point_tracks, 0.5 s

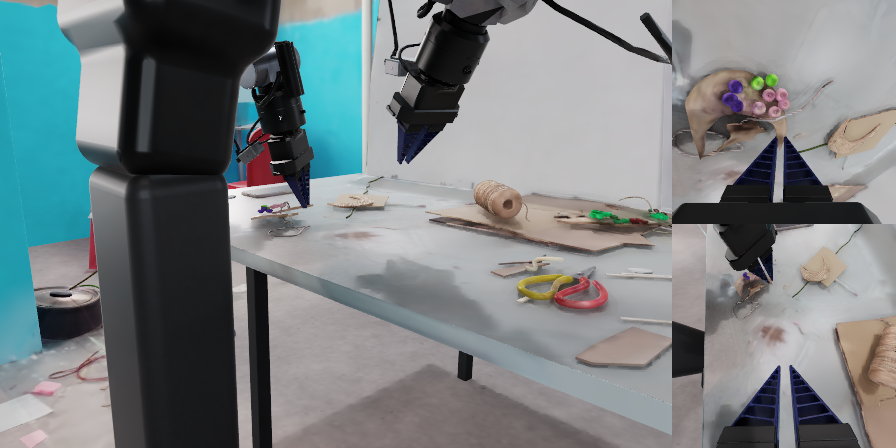R 114 -111 938, -32 68 66, 83 -12 54, 15. L -64 -43 1151, 18 91 37, 33 -41 85, 12. Camera 248, 0 -98 -22
0: (436.1, 97.4, 0.859)
1: (396.4, 158.0, 0.928)
2: (412.5, 156.7, 0.947)
10: (292.5, 146.1, 1.107)
11: (307.4, 199.9, 1.164)
12: (301.5, 205.7, 1.137)

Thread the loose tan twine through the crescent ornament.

0: (436.1, 97.6, 0.859)
1: (396.4, 158.1, 0.928)
2: (412.3, 156.9, 0.947)
10: (295.1, 150.2, 1.100)
11: (305.5, 203.7, 1.162)
12: (302.0, 207.9, 1.145)
